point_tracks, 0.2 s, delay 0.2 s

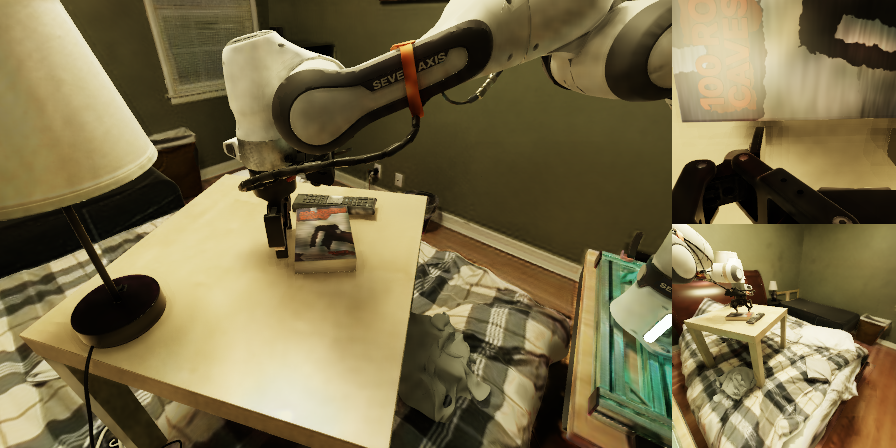R -97 36 621, 6 82 56, 5 56 -83, 87. Camera 818, -4 -82 -57
0: (275.1, 187.3, 0.553)
1: (287.6, 226.9, 0.665)
2: (283.0, 261.2, 0.577)

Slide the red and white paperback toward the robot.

0: (312.6, 182.9, 0.561)
1: (323.8, 222.5, 0.672)
2: (310.6, 255.9, 0.587)
